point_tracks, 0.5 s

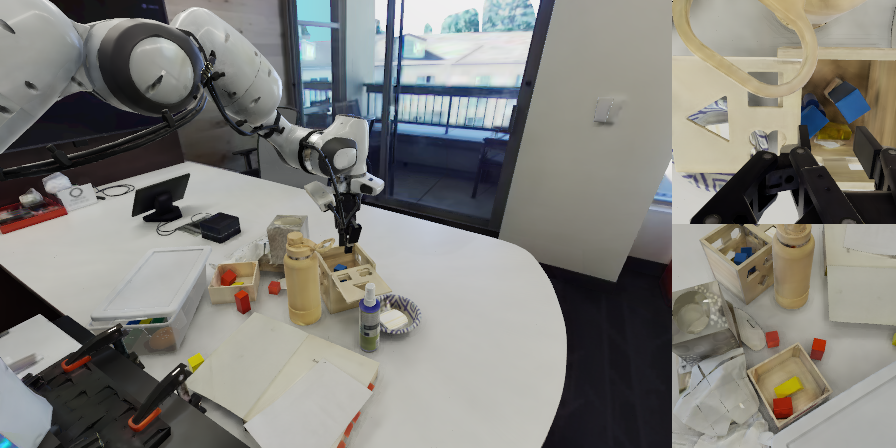R 26 61 912, -3 90 42, -35 -41 84, 39. Camera 658, -2 -89 -45
0: (347.5, 205.6, 0.861)
1: (349.5, 251.0, 0.887)
2: (341.5, 241.0, 0.937)

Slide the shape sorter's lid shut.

0: (349.2, 206.2, 0.865)
1: (351.2, 251.3, 0.891)
2: (343.3, 241.3, 0.941)
